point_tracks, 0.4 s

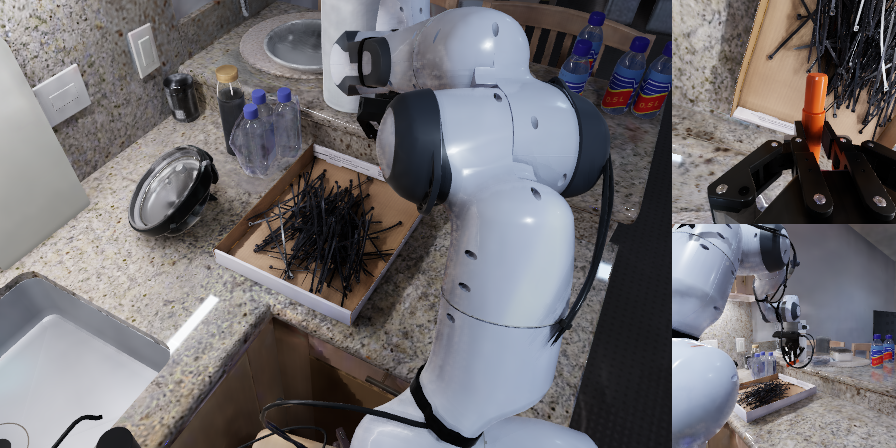R 106 -158 1140, -3 63 78, -99 -13 6, 21. Camera 871, 0 -70 -71
0: (393.5, 102.0, 1.047)
1: (396.7, 149.3, 1.139)
2: (376.9, 146.9, 1.141)

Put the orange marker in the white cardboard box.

0: (392.1, 117.7, 1.075)
1: (389.9, 162.0, 1.168)
2: (380.6, 161.8, 1.167)
